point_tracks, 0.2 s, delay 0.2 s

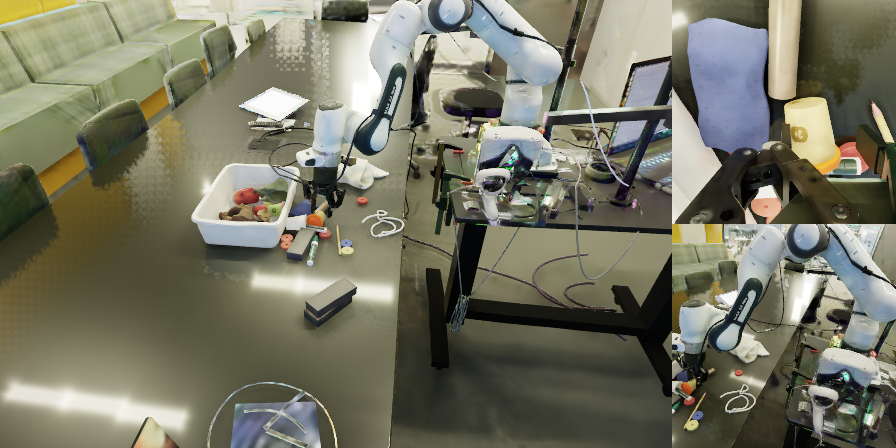R -46 -39 1415, -10 86 50, 89 30 -33, 57. Camera 833, 0 -82 -58
0: (324.9, 177.5, 1.354)
1: (311.1, 208.3, 1.428)
2: (332.2, 215.3, 1.402)

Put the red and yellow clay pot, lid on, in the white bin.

0: (322.1, 187.3, 1.370)
1: (307.6, 217.3, 1.441)
2: (328.6, 224.6, 1.417)
